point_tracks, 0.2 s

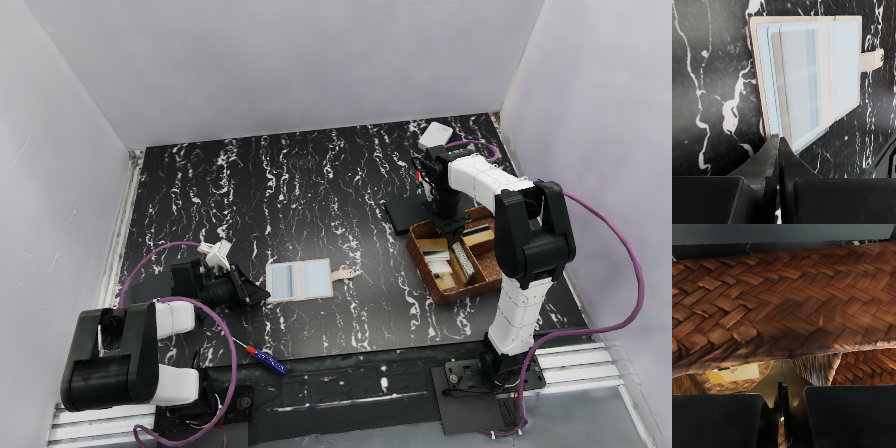R 278 38 961, 17 51 85, 93 -36 3, 0. L -173 163 936, 64 -19 74, 65 -39 -66, 0. Camera 891, -2 -54 -84
0: (454.0, 213.3, 0.859)
1: (445.8, 240.8, 0.960)
2: (453.4, 237.9, 0.961)
10: (220.3, 309.8, 0.847)
11: (265.9, 291.1, 0.930)
12: (261.5, 293.4, 0.943)

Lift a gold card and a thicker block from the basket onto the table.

0: (456.6, 219.1, 0.850)
1: (447.7, 245.4, 0.953)
2: (455.3, 242.5, 0.953)
10: (220.2, 312.2, 0.849)
11: (264.9, 294.5, 0.935)
12: (260.4, 297.0, 0.947)
